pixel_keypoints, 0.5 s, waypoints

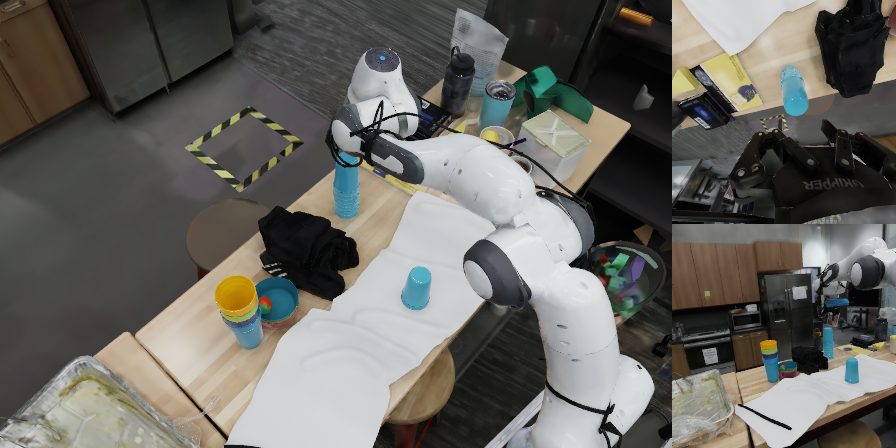R 30 -201 1360, -17 35 92, -85 42 -32, 71. Camera 1262, 0 -58 -81

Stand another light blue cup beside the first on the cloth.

R520344507528370507495392507
